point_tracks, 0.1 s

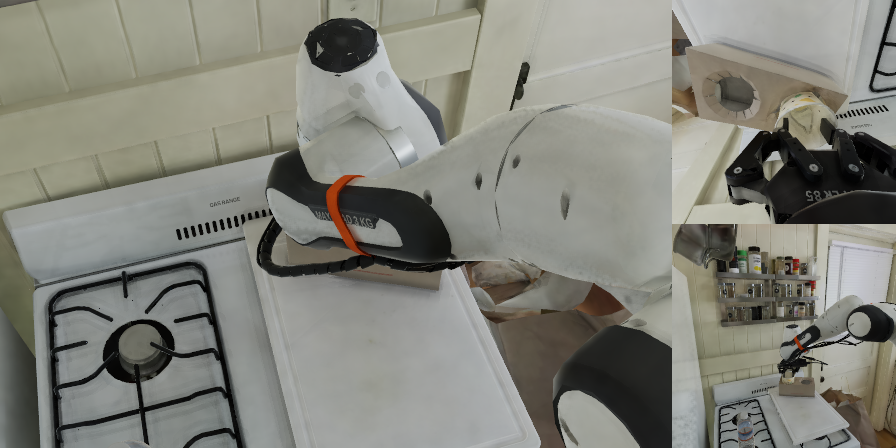R -6 -35 987, -3 38 92, -100 5 -6, 51. Camera 931, 0 -61 -79
0: (334.4, 156.8, 0.877)
1: (357.6, 197.1, 0.990)
2: (305.5, 199.8, 0.985)

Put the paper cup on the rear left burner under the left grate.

0: (332.9, 164.8, 0.894)
1: (357.8, 203.8, 1.006)
2: (306.5, 206.1, 1.004)
